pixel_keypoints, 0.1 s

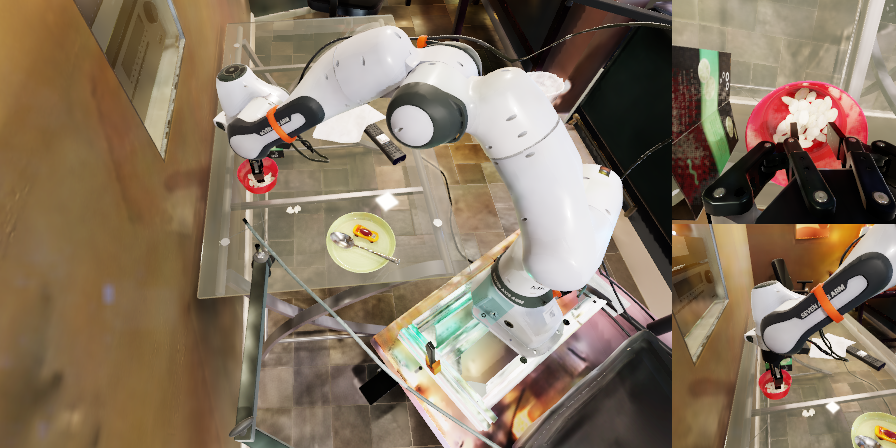R -222 -146 1094, 1 53 85, 21 83 -52, 35. Camera 898, 0 -53 -85

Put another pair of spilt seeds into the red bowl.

R417378490423409493426435489
